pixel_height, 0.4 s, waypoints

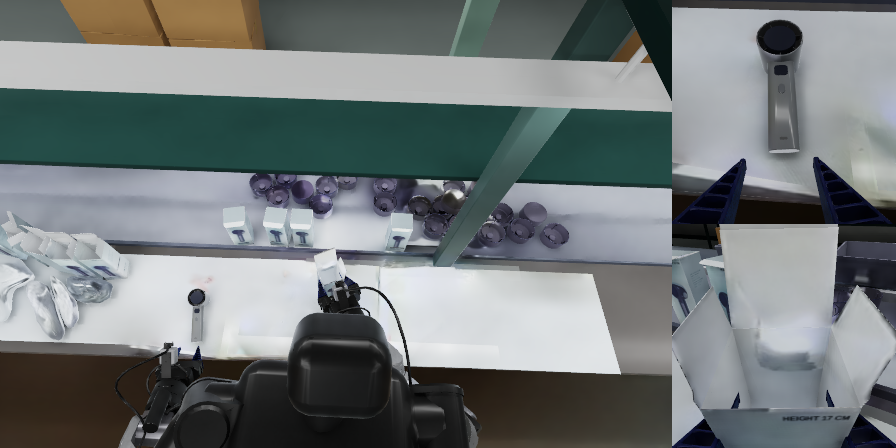R -4 1168 420, -38 26 89, 92 0 39, 68. L -437 1232 212, -5 57 82, 100 1 5, 55. Camera 1304, 1 89 47, 100 -1 0

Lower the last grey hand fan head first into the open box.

R330278136500500500496 L190348060500499499501
